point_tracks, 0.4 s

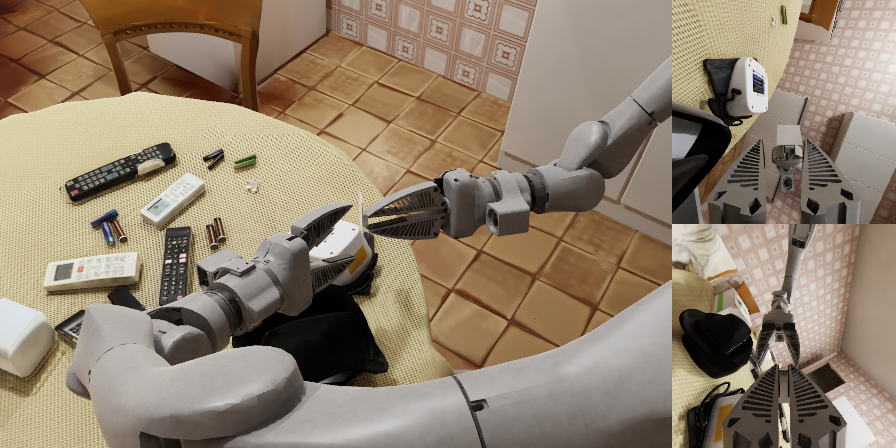R 57 -6 935, -95 17 -26, -5 -92 -39, 15. L 10 15 923, 59 -35 73, -6 -92 -40, 71. Camera 865, 0 -66 -75
0: (450.5, 206.9, 0.966)
1: (375.9, 231.3, 0.942)
2: (375.2, 208.8, 0.928)
10: (289.8, 268.2, 0.836)
11: (341.5, 204.8, 0.905)
12: (345.0, 262.8, 0.941)

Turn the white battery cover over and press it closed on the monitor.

0: (453.9, 213.0, 0.965)
1: (380.2, 238.3, 0.938)
2: (379.3, 219.0, 0.926)
10: (288.9, 268.1, 0.836)
11: (340.3, 204.0, 0.905)
12: (344.1, 262.7, 0.942)
